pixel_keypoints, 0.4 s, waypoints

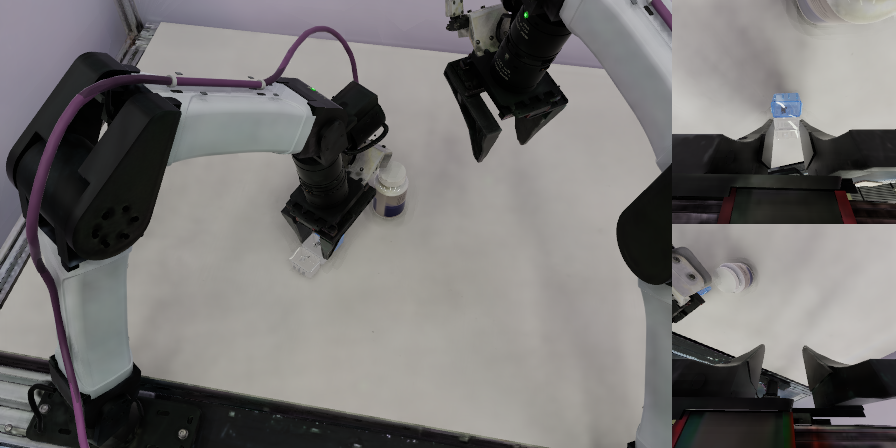R 208 -106 692, -11 40 91, 90 -35 26, 59. L -24 24 785, 11 46 88, 79 49 -36, 39. Camera 699, -1 -55 -84

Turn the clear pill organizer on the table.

R705286500637389501686362499 L509486479517542498504538474
